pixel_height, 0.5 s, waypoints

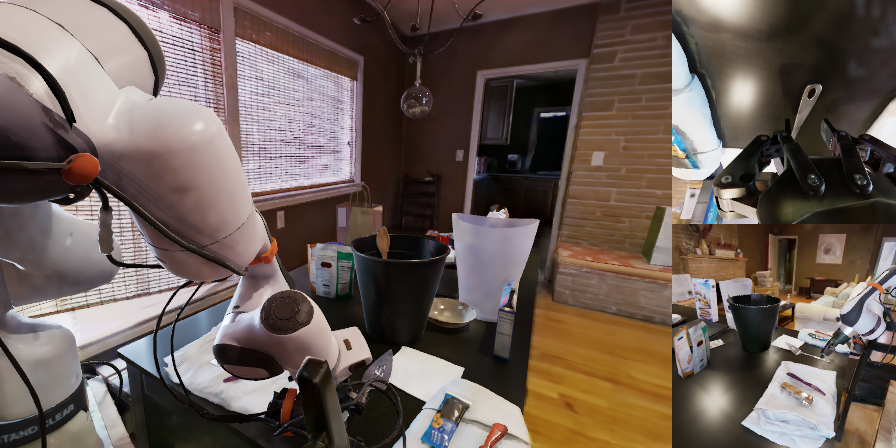R 17 501 566, 24 85 46, -89 0 46, 44. Camera 533, 0 22 98, 100 -1 0

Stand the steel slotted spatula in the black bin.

R346412013502501500501
